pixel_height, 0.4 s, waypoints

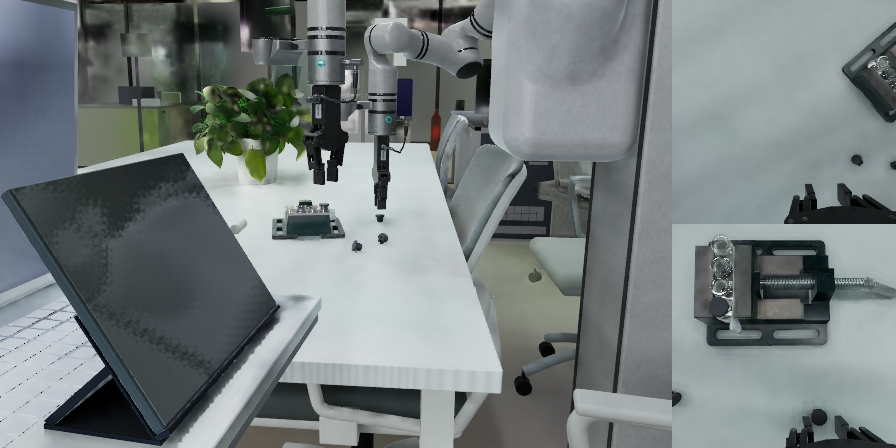R 91 238 1285, -1 100 0, -10 0 100, 30. L -16 138 981, -1 100 1, 57 0 82, 30. Camera 283, 0 22 98, 100 0 0

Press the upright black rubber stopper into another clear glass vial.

R380202043500501500500 L326173145500500500501
